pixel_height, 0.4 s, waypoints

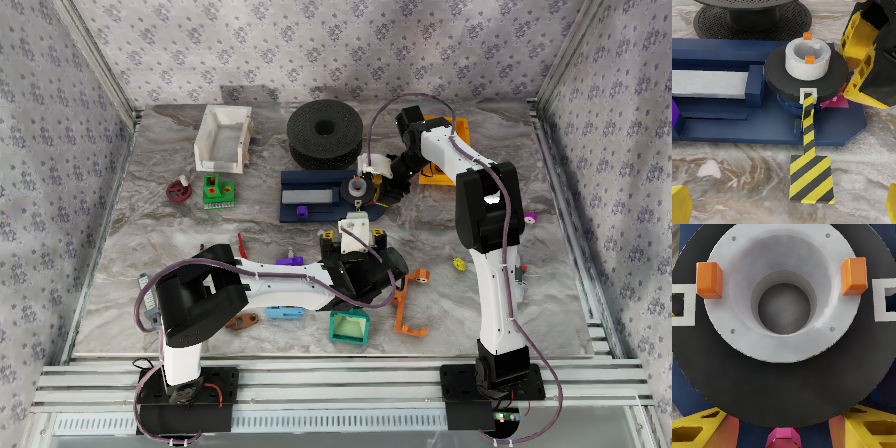R 87 905 604, -52 85 -2, -2 1 100, 37. L 23 839 449, -3 43 90, 100 -3 4, 80. Camera 947, -1 87 49, 100 1 0

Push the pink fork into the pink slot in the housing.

R389186064500501496501 L317248095462495500499
